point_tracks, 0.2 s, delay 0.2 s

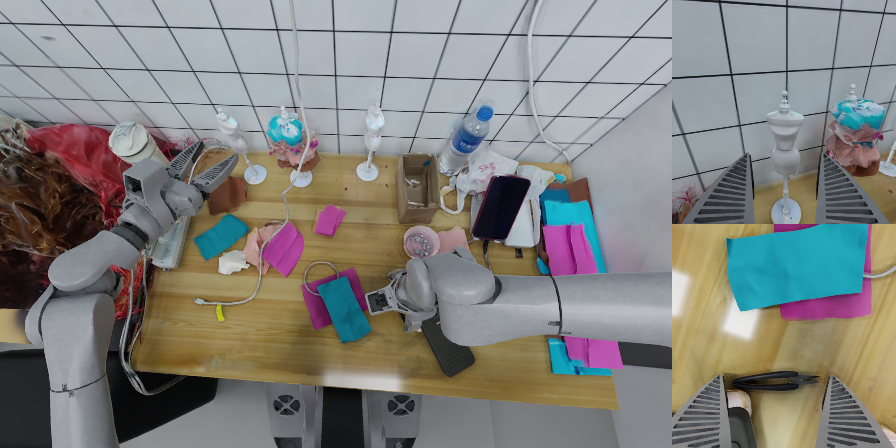R 154 187 750, 3 34 94, -26 -91 33, 118. L -262 -155 685, 36 -71 61, 93 34 -15, 78. Base. Camera 788, -3 -34 -94
0: (409.8, 295.9, 0.637)
1: (409.8, 331.4, 0.727)
2: (391.1, 274.4, 0.773)
10: (180.0, 188.2, 0.612)
11: (236.1, 160.2, 0.678)
12: (196.9, 146.5, 0.692)
base: (0.000, 0.000, 0.000)

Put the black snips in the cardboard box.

0: (408.9, 296.2, 0.642)
1: (409.0, 330.6, 0.732)
2: (390.9, 276.0, 0.778)
10: (180.0, 188.1, 0.612)
11: (236.5, 160.3, 0.677)
12: (196.4, 146.3, 0.692)
